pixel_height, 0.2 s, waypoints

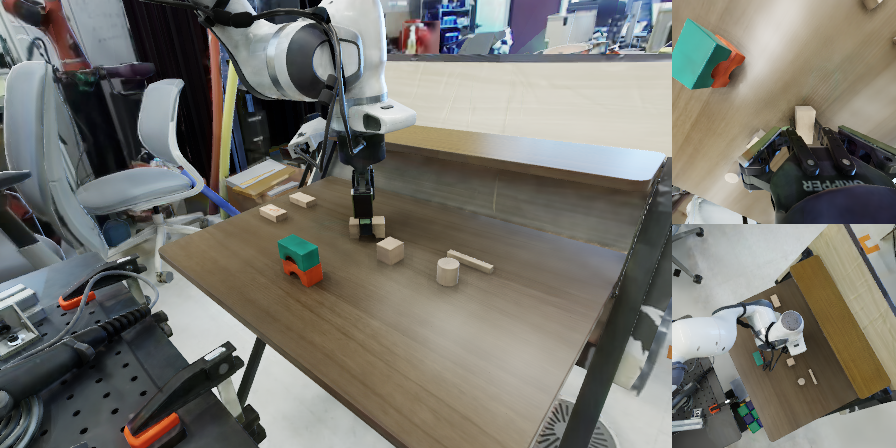R 27 298 582, 0 100 -1, 8 1 100, 36. Camera 323, -4 45 89, 100 8 0

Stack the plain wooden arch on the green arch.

R366222027501501500464
